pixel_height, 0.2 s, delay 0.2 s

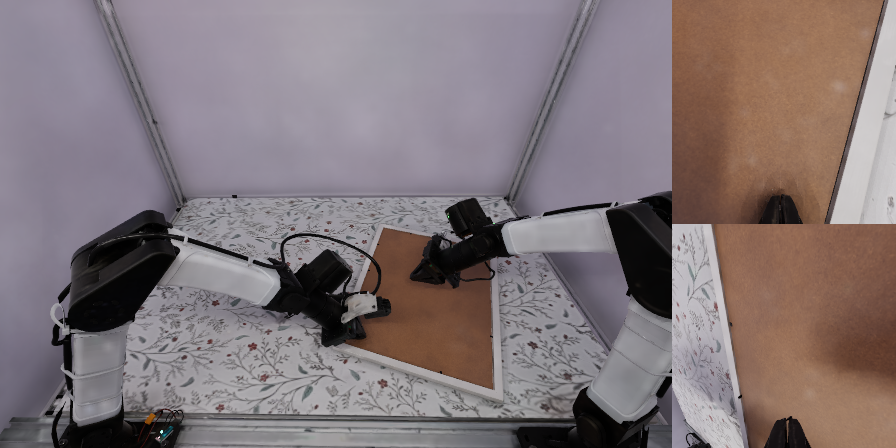R 179 585 514, -61 75 25, 71 66 -26, 0. L 41 623 383, 62 78 2, 0 2 -100, 0. Camera 650, -1 63 77, 100 2 0

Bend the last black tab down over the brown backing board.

R417292063498496501500 L355339016497500507500
